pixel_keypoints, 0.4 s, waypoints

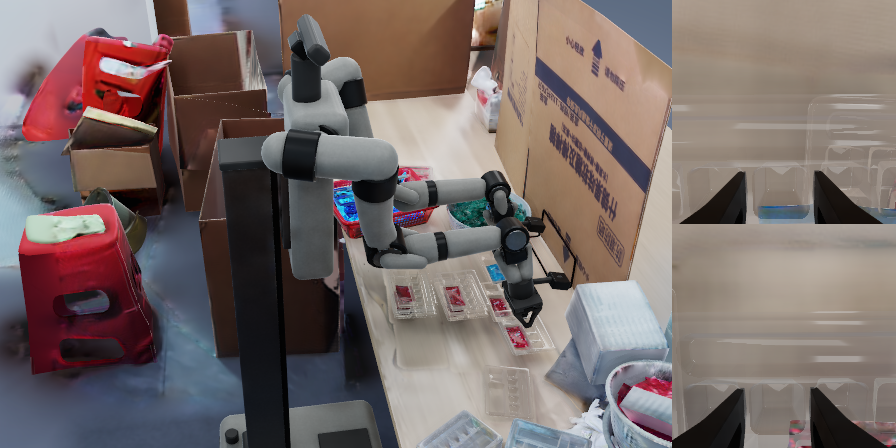R 447 225 1827, 24 79 57, 14 55 -82, 28. L 439 96 2011, 24 78 58, 15 57 -81, 28. Base. Camera 1283, 0 -83 -56

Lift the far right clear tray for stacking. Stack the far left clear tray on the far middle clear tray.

R681584492684632491690649494 L666521482674583483669568480 B500500500
